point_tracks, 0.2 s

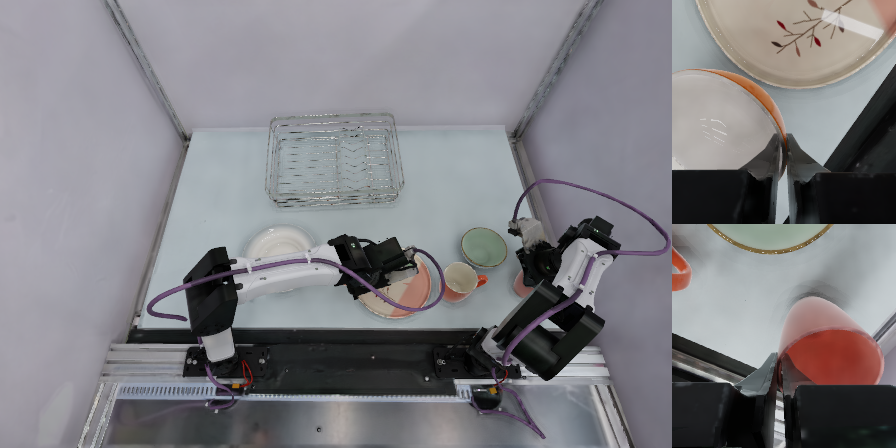R 469 138 904, -15 21 97, 87 -44 23, 4. L 54 142 898, 23 22 95, 29 91 -28, 5. Camera 955, -2 -52 -86
0: (564.0, 276.9, 0.788)
1: (523.8, 282.5, 0.901)
2: (531.1, 277.9, 0.907)
10: (348.5, 278.7, 0.784)
11: (359.6, 287.4, 0.894)
12: (356.4, 277.5, 0.901)

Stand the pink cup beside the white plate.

0: (564.1, 276.9, 0.788)
1: (524.4, 282.1, 0.902)
2: (530.5, 278.2, 0.906)
10: (368.4, 281.3, 0.784)
11: (377.9, 284.2, 0.897)
12: (375.0, 276.4, 0.901)
